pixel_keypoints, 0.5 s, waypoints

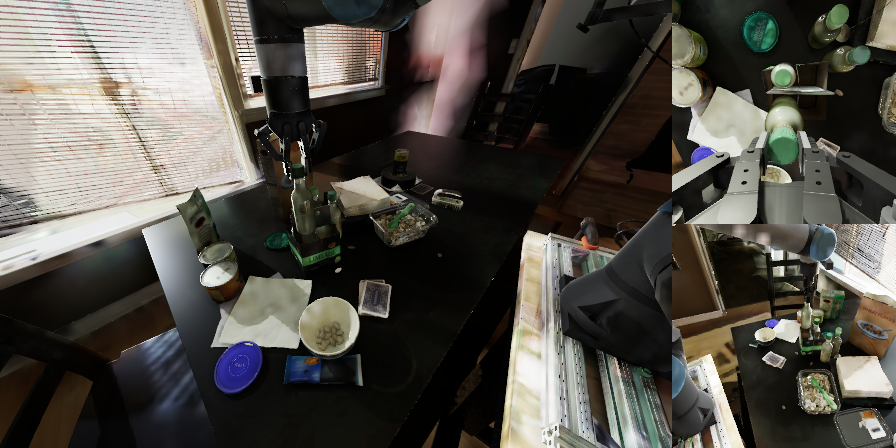R -78 -114 447, 3 80 60, 90 -29 34, 24. Camera 463, -4 -80 -59

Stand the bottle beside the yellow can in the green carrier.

R458379611462463604470459584
